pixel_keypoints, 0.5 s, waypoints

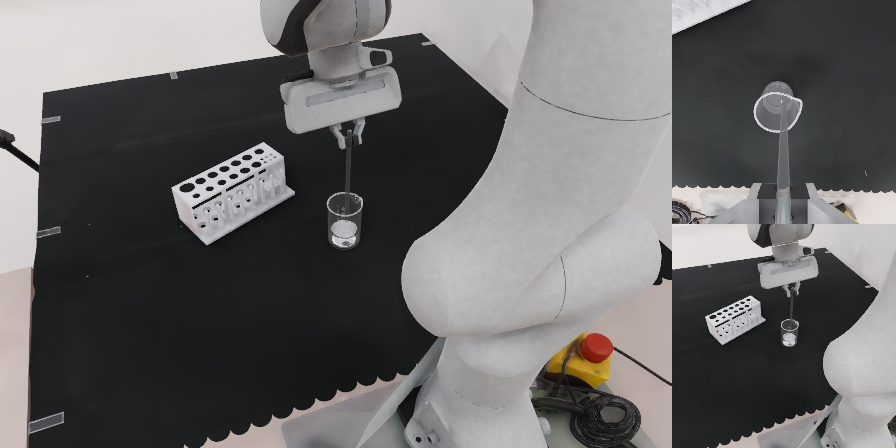R 24 -144 865, 17 91 39, 91 -30 29, 7. Camera 742, 2 -71 -71

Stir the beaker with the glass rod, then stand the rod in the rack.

R498274495500385484511382482
